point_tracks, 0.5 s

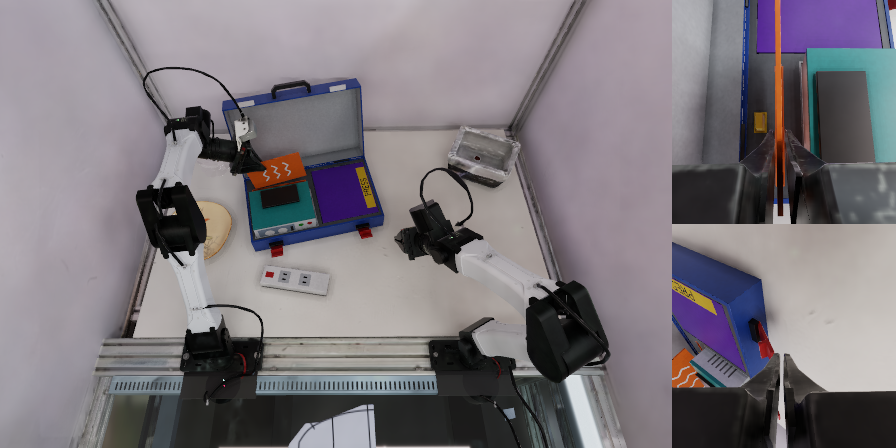R 172 39 978, -10 -8 99, 19 98 10, 0. L -206 -162 1024, 88 5 48, 22 84 -50, 4. Camera 962, -3 -50 -86
0: (415.7, 244.9, 0.859)
1: (400.7, 235.0, 0.977)
2: (402.0, 242.4, 0.979)
10: (216.2, 158.9, 0.967)
11: (261.6, 168.3, 1.018)
12: (260.6, 161.6, 1.030)

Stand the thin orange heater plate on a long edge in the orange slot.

0: (415.7, 244.9, 0.859)
1: (400.7, 235.0, 0.977)
2: (402.1, 242.4, 0.979)
10: (216.6, 160.0, 0.972)
11: (261.6, 169.1, 1.025)
12: (260.8, 163.6, 1.035)
